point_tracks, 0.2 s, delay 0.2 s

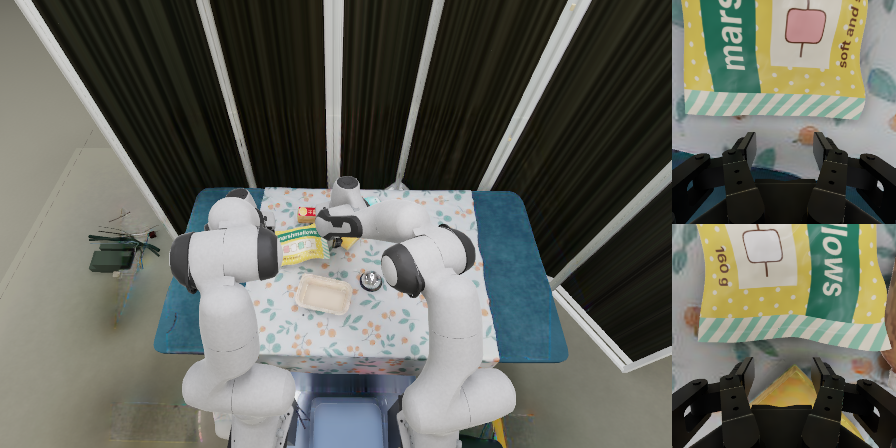R -6 58 1424, -13 58 80, -10 -82 57, 51. L -285 99 1389, 6 57 82, 20 80 -57, 51. Camera 1248, 0 -56 -83
0: (338.6, 220.7, 1.328)
1: (335.3, 246.7, 1.404)
2: (333.5, 231.3, 1.444)
10: (253.0, 232.7, 1.291)
11: (261.4, 258.1, 1.369)
12: (259.9, 242.3, 1.409)

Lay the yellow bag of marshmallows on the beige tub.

0: (336.9, 221.4, 1.349)
1: (333.6, 246.8, 1.426)
2: (331.7, 231.5, 1.466)
10: (253.8, 234.6, 1.313)
11: (262.6, 259.0, 1.393)
12: (260.7, 243.4, 1.433)
